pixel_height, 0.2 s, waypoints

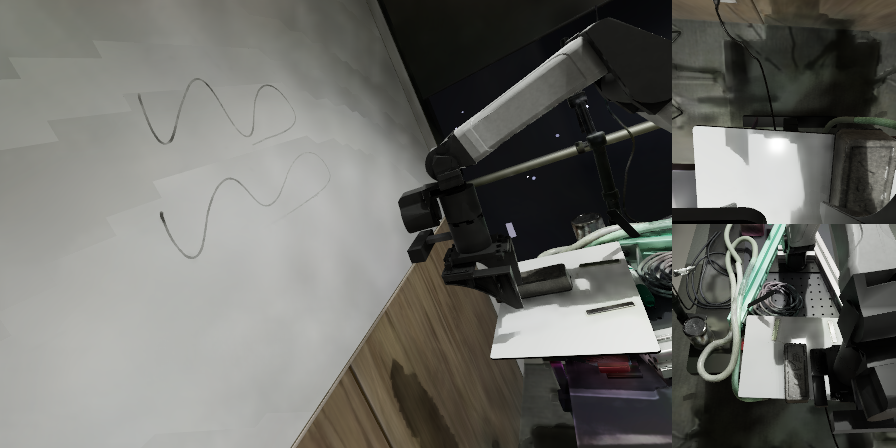R 181 316 516, -7 100 2, 50 2 86, 72. Camera 413, -8 16 98, 90 44 0

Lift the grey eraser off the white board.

R516281100501500501500
